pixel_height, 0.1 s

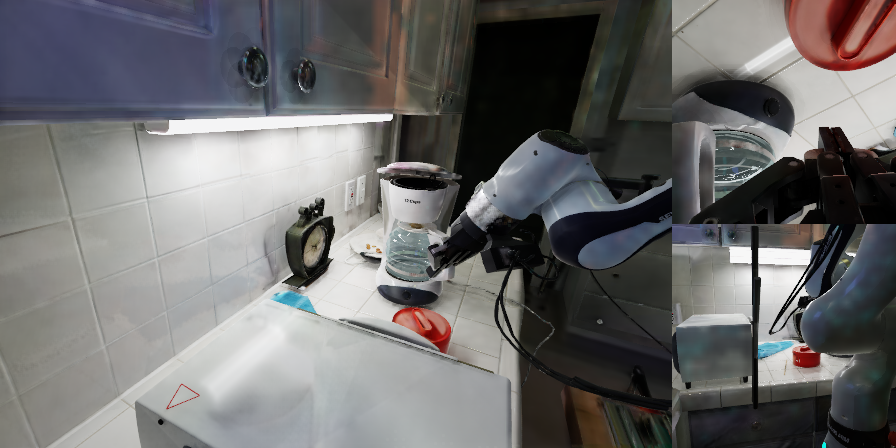R 219 331 631, -34 85 40, -87 -12 -48, 0. Camera 492, 1 34 94, 100 -3 0

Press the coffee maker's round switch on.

R429270149494529493500
